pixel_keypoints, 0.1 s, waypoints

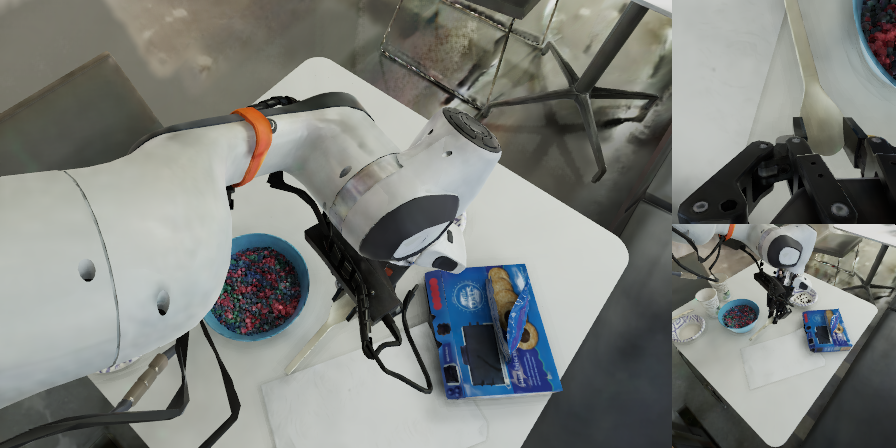R 17 123 656, -34 63 69, -57 -73 38, 33. Camera 702, 0 -46 -89

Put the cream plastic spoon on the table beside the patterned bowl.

R546551483516629493509613474
